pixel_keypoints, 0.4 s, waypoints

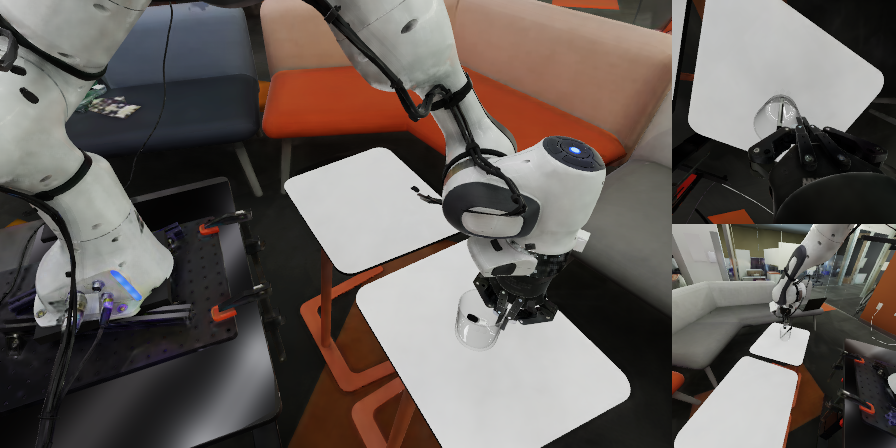R 290 167 681, 6 72 69, 78 40 -48, 4. Camera 703, -5 -71 -70

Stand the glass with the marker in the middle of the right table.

R686585506661642505672651509
